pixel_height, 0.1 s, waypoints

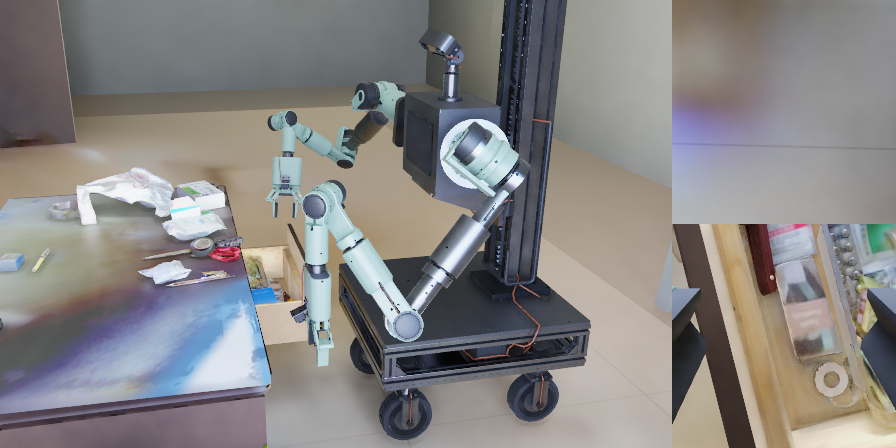R -171 754 2151, -4 90 -44, -100 -4 2, 52. L -38 753 1260, 0 100 -1, -24 1 97, 75. Base. Head 0 52. Camera 1241, 0 34 94, 100 0 0

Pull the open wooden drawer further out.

R295229438489474494503 L318354488500500500500 B500500499 E500499
